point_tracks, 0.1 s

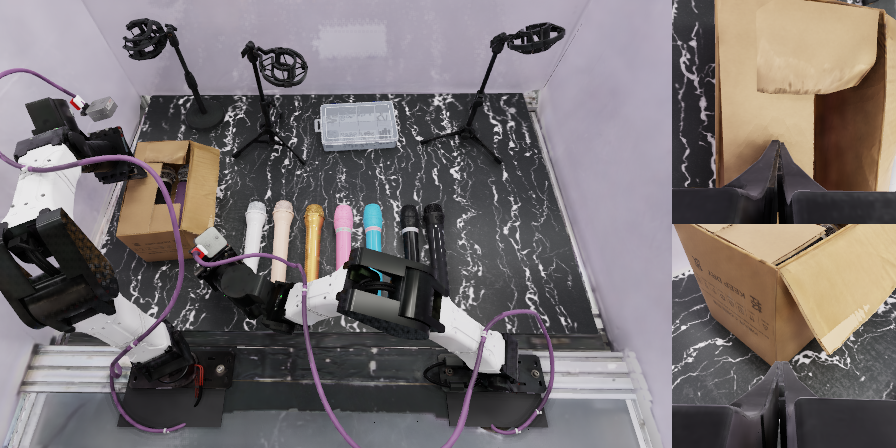R -274 60 820, -72 -57 39, 69 -64 34, 0. L -419 -112 851, 15 -19 97, 96 -19 -19, 0. Camera 834, -2 -49 -87
0: (240.1, 289.7, 0.773)
1: (199.6, 256.1, 0.816)
2: (207.4, 249.7, 0.823)
10: (99.9, 175.5, 0.734)
11: (144.9, 170.6, 0.849)
12: (136.8, 172.6, 0.852)

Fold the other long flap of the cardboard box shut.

0: (237.3, 280.8, 0.783)
1: (198.3, 247.7, 0.828)
2: (206.0, 241.5, 0.834)
10: (102.0, 178.7, 0.739)
11: (146.6, 175.3, 0.854)
12: (138.5, 177.4, 0.858)
